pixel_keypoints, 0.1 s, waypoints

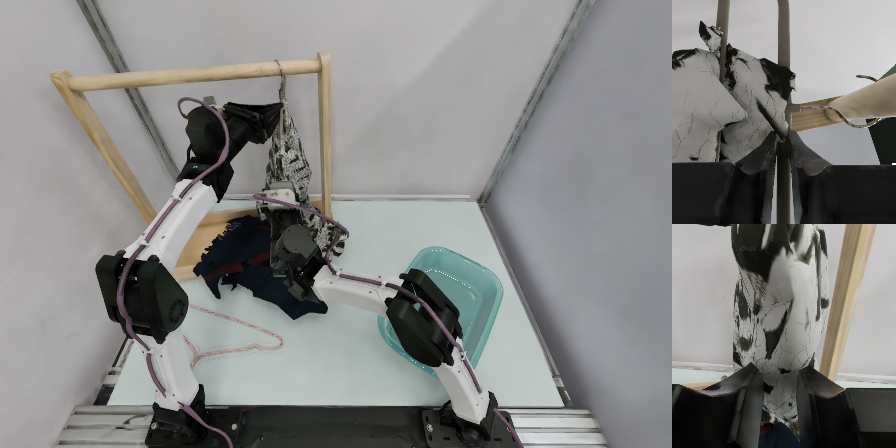R -117 -78 719, -7 -91 40, 100 -6 2, 23. L -140 -270 704, 43 -77 47, 1 -51 -86, 11. Camera 825, 0 -67 -74

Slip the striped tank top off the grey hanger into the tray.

R451526477446451463455451463 L410367480439311485440322473
